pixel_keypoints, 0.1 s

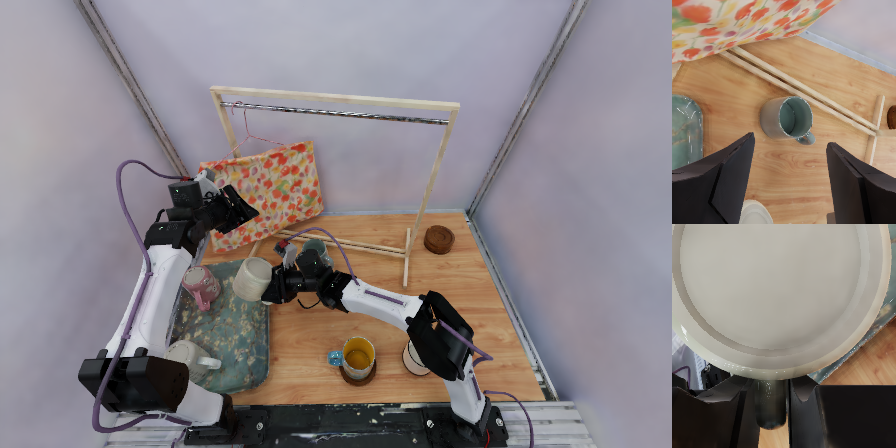R -196 198 744, -93 10 36, 35 -13 93, 15. L -251 -25 739, 25 -33 91, 84 -39 -37, 56. Camera 873, -3 -66 -75

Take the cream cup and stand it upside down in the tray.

R461605504424607527428601506 L380509497419477497398496499
